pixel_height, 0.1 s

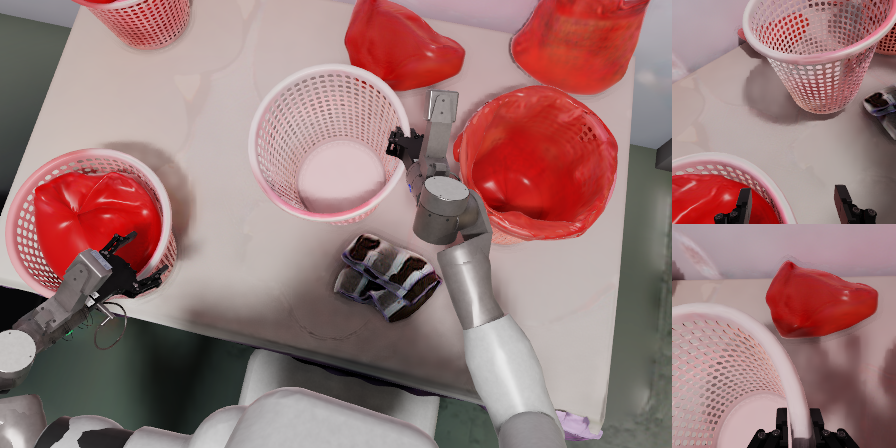R 124 1027 468, -12 63 76, 98 22 -2, 17. L -315 1001 238, 55 51 67, 69 17 -70, 69. Camera 1355, 0 96 28, 100 0 0

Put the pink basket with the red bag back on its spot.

R368157320500478503483 L146255354500500500502
